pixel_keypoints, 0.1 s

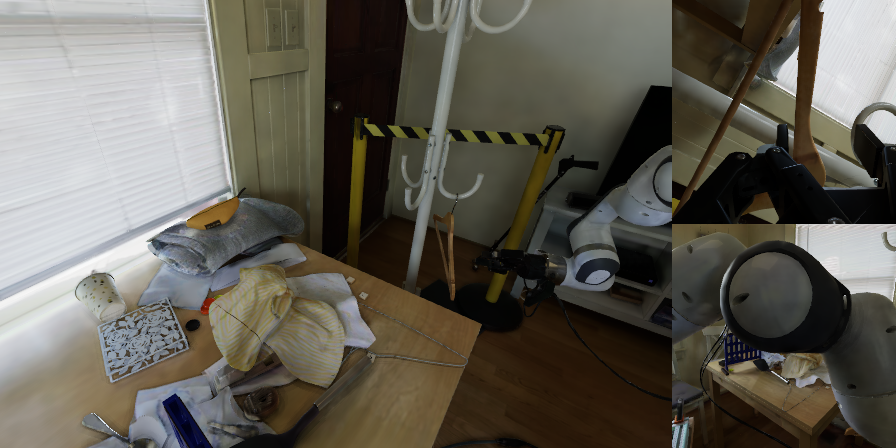R 439 103 1037, -98 -16 13, -5 -46 -89, 53. Camera 660, 3 -85 -53

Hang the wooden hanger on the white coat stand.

R690559487644555480652544486
